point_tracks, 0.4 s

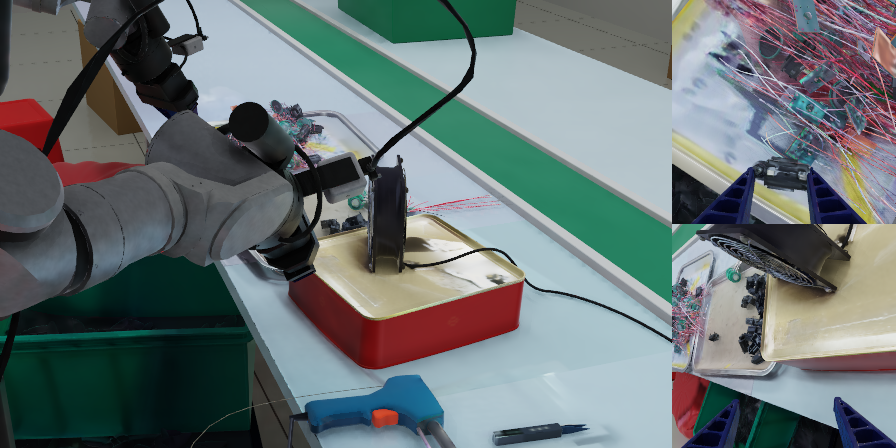R -44 12 1092, 25 13 96, 40 89 -23, 59. L -258 -169 1676, 35 56 75, 79 25 -56, 33. Camera 603, 0 -91 -41
0: (264.8, 219.8, 0.977)
1: (285.0, 204.1, 1.101)
2: (311.6, 264.7, 1.083)
10: (157.0, 82.9, 1.586)
11: (201.0, 131.4, 1.661)
12: (179.9, 125.6, 1.691)

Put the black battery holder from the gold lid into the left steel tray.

0: (286.5, 177.8, 1.015)
1: (287.8, 164.6, 1.136)
2: (299.9, 212.0, 1.133)
10: (155.9, 102.3, 1.637)
11: (191.2, 146.6, 1.723)
12: (183.1, 144.6, 1.734)
